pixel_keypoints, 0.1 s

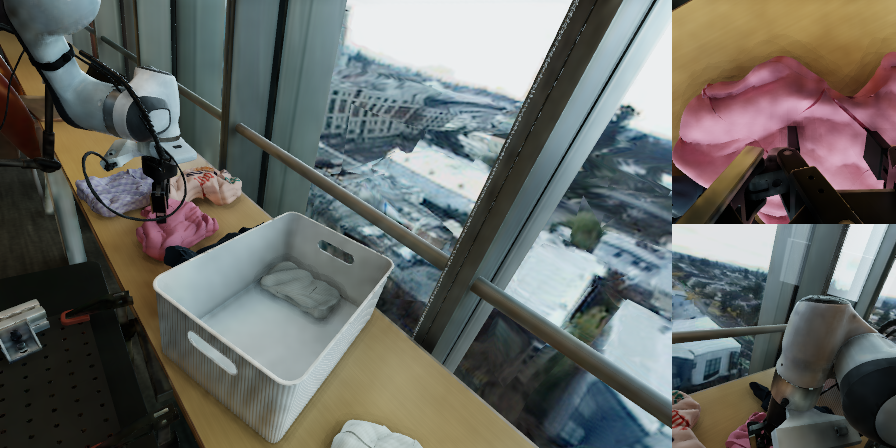R -445 -25 851, -21 84 49, -30 -53 79, 48. Camera 552, 22 -85 -49

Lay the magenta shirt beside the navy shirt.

R330387456328467454332446464
